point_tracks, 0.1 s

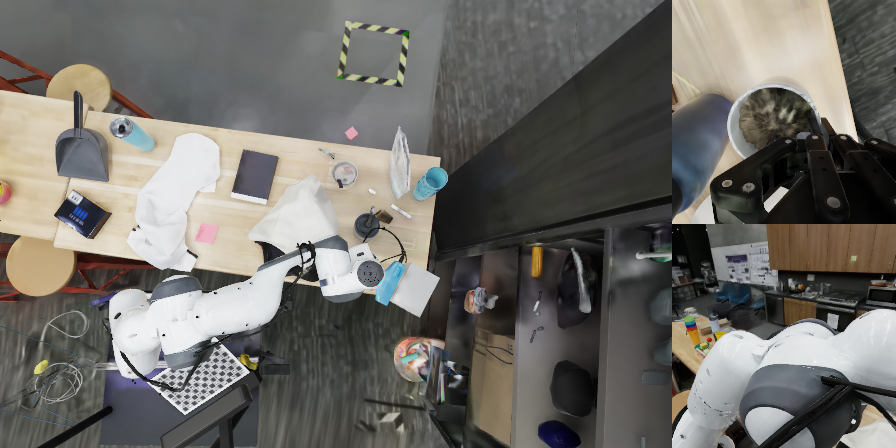R 93 169 1206, 2 13 99, -47 88 -10, 6. Camera 1397, -1 -13 -99
0: (364.6, 272.8, 1.087)
1: (364.2, 269.0, 1.207)
2: (360.7, 275.7, 1.204)

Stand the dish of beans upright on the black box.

0: (351.4, 277.4, 1.017)
1: (351.5, 273.9, 1.137)
2: (348.6, 279.3, 1.135)
